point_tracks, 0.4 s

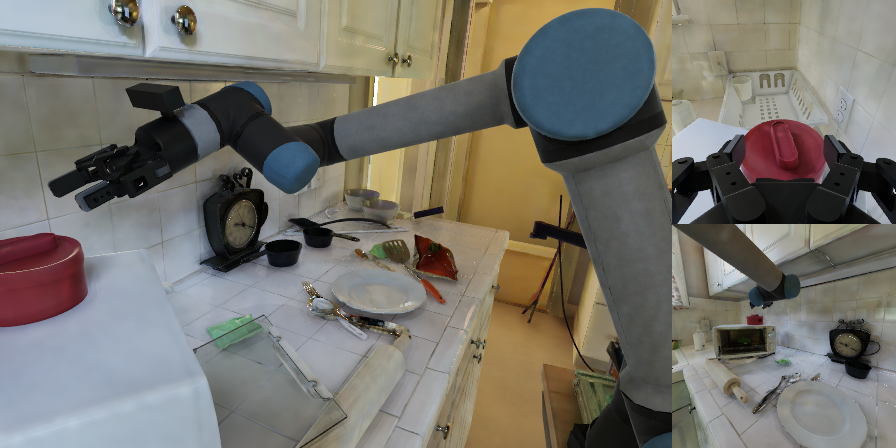R -312 -37 521, -61 53 -59, -77 -24 59, 71. Camera 466, 5 -95 -31
0: (159.4, 150.0, 0.591)
1: (90.6, 201.1, 0.494)
2: (58.6, 186.0, 0.548)

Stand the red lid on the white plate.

0: (147.7, 160.2, 0.584)
1: (73.7, 212.7, 0.491)
2: (47.2, 199.3, 0.533)
